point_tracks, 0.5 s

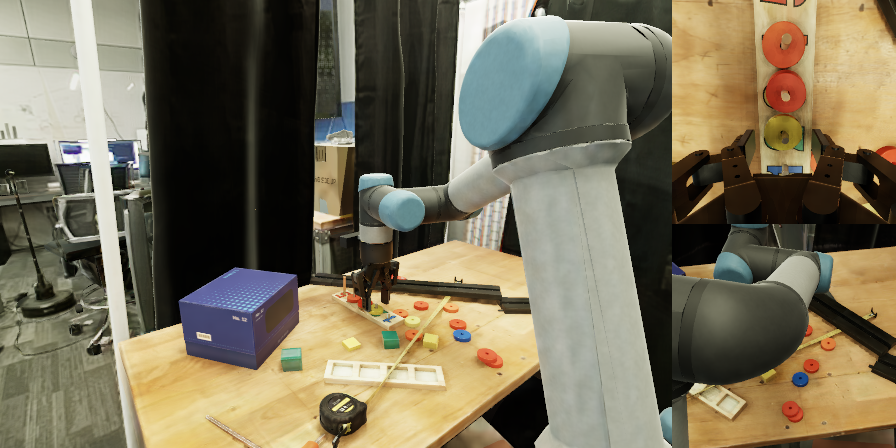R 97 186 884, 3 97 24, 78 -17 60, 51. Camera 444, -3 -97 -25
0: (376.1, 253.7, 0.855)
1: (365.4, 305.7, 0.862)
2: (386.7, 296.9, 0.905)

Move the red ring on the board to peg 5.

0: (376.1, 250.8, 0.854)
1: (365.2, 302.6, 0.863)
2: (386.5, 293.9, 0.905)
